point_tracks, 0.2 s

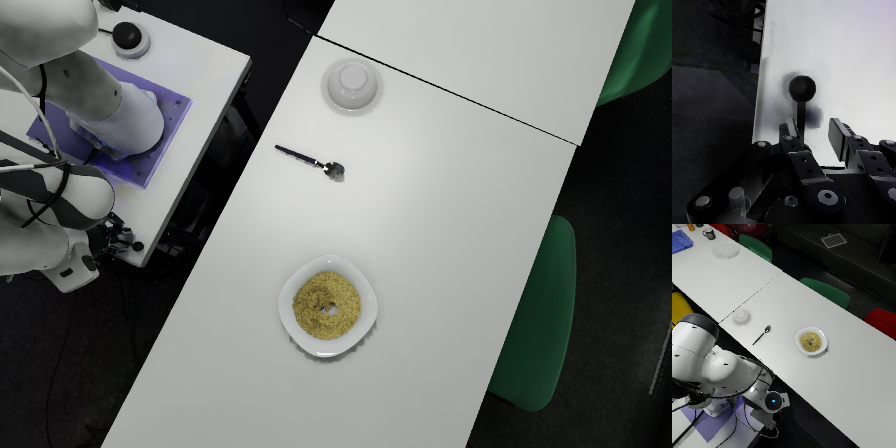R -494 36 788, 1 1 100, 28 -96 1, 34. Camera 829, 0 -15 -99
0: (84.9, 241.7, 0.668)
1: (120.5, 250.6, 0.788)
2: (127.1, 228.4, 0.788)

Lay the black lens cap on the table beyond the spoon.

0: (86.7, 245.3, 0.677)
1: (121.0, 253.8, 0.797)
2: (127.5, 231.8, 0.798)
